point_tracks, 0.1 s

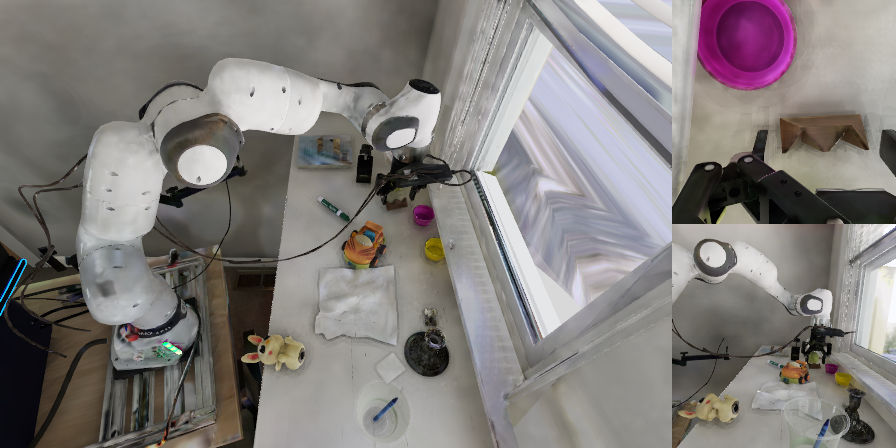R 178 -69 956, -2 64 76, -98 16 -16, 82. Camera 720, 0 -63 -77
0: (404.9, 168.0, 0.865)
1: (414.1, 197.6, 0.964)
2: (380.6, 202.8, 0.948)

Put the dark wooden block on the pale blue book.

0: (403.1, 172.3, 0.872)
1: (412.9, 200.2, 0.973)
2: (380.0, 206.5, 0.957)
